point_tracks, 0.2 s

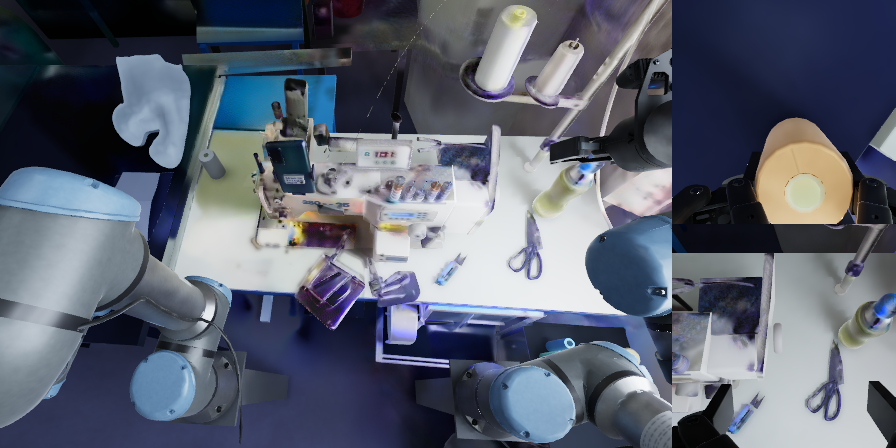R 405 -108 559, 9 -3 100, 100 2 -9, 88. L -597 192 909, -3 30 95, 85 -49 18, 53. Camera 929, -6 -43 -90
0: (640.1, 143.3, 0.440)
1: (547.4, 158.4, 0.564)
2: (616.7, 158.5, 0.554)
10: (82.6, 290.9, 0.794)
11: (126.2, 288.6, 0.915)
12: (99.8, 303.0, 0.902)

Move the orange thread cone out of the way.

10: (82.4, 291.9, 0.794)
11: (122.9, 291.3, 0.914)
12: (102.7, 302.4, 0.904)
